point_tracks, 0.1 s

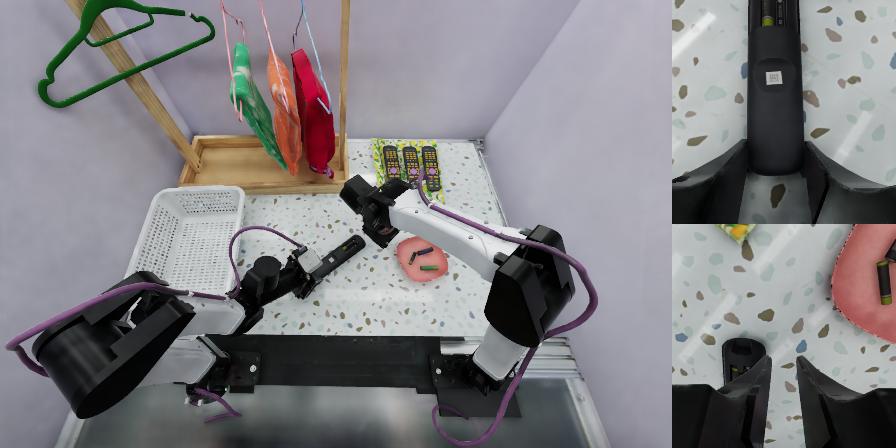R 123 34 683, 34 11 94, 68 65 -32, 20. L -60 139 702, 71 -25 65, 60 71 -38, 47. Camera 703, 0 -47 -88
0: (371.6, 232.9, 0.571)
1: (375.0, 231.5, 0.689)
2: (385.5, 241.0, 0.677)
10: (278.8, 290.4, 0.624)
11: (321.8, 281.6, 0.690)
12: (308.7, 263.5, 0.715)

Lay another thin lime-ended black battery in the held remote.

0: (393.4, 234.2, 0.569)
1: (386.8, 234.4, 0.690)
2: (398.0, 242.4, 0.681)
10: (278.8, 290.4, 0.624)
11: (317.2, 275.2, 0.698)
12: (313.1, 269.7, 0.706)
